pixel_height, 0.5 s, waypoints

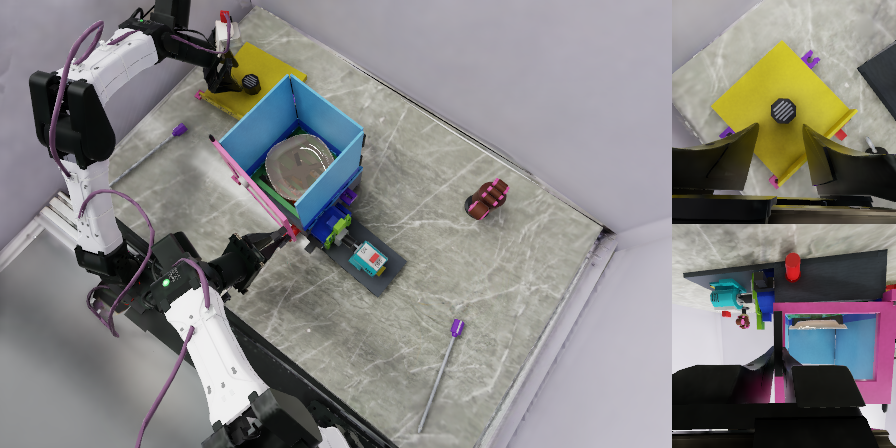R -122 714 148, 52 72 46, -67 0 74, 12. L -250 804 597, 75 64 17, 22 0 -98, 70. Camera 883, 0 97 25, 100 0 0

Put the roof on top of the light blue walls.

R275241168500500500488 L251082041499500501501
